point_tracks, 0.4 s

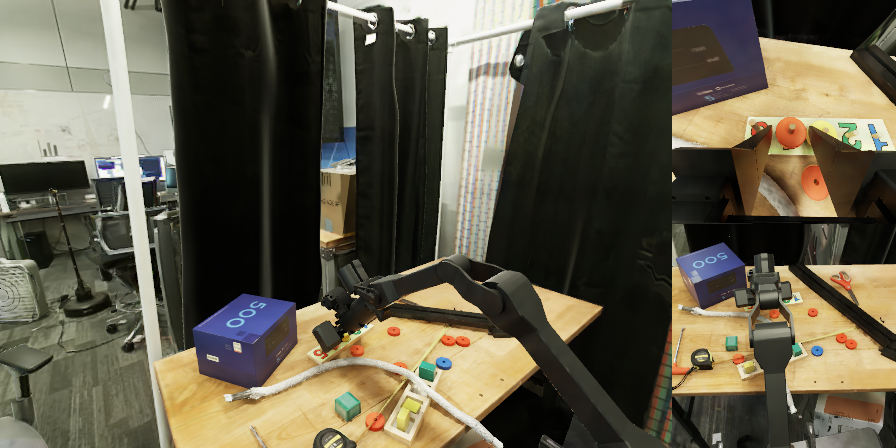R -7 287 853, -48 60 64, 68 -21 70, 43. Camera 541, -3 -97 -25
0: (357.6, 315.3, 0.776)
1: (324.9, 340.2, 0.831)
2: (341.5, 329.3, 0.876)

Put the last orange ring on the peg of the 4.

0: (367.3, 313.9, 0.753)
1: (333.2, 339.1, 0.810)
2: (350.6, 328.1, 0.853)
